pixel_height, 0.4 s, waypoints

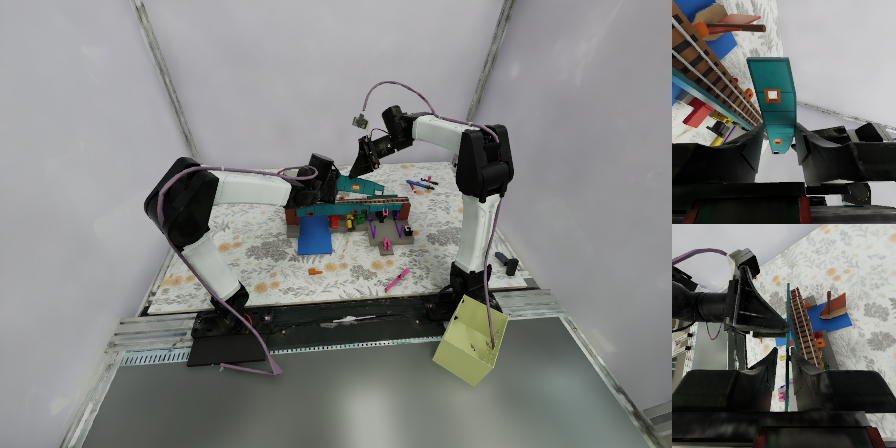R 48 480 738, -92 39 -7, 10 41 91, 20. L -4 509 728, 13 43 89, 11 -90 41, 49. Camera 707, 0 69 73, 100 0 0

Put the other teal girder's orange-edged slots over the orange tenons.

R352176214498502498501 L335183198499501500457
